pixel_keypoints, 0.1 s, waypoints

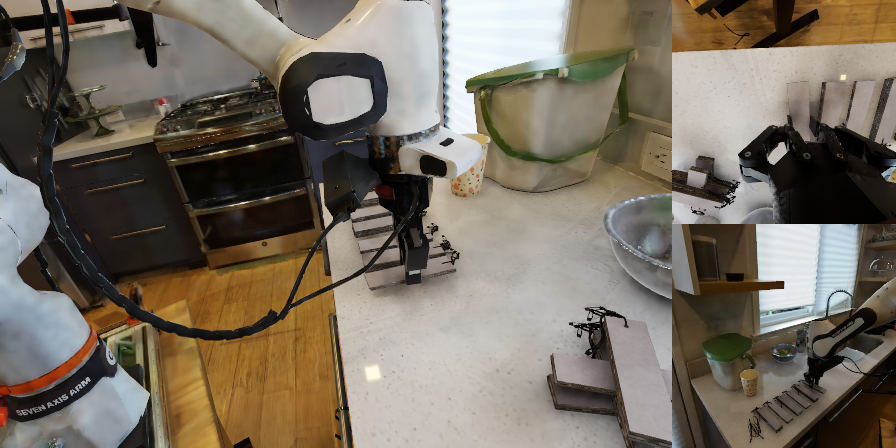R 110 66 539, 15 85 50, -4 -50 87, 36. Camera 369, -17 -85 -49

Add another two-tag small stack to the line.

R568467511575579538572567480
